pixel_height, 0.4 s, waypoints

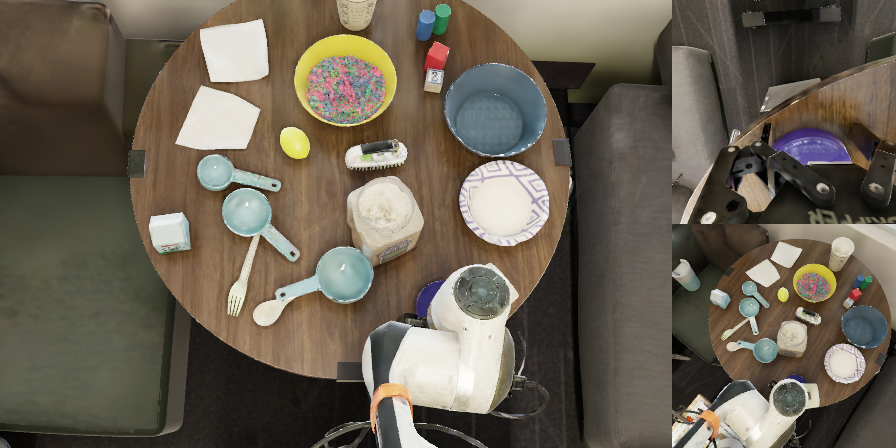R 173 1220 193, 0 100 1, -100 0 10, 88. Camera 1219, 0 95 30, 100 0 0

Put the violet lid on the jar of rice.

R442329001499500500500
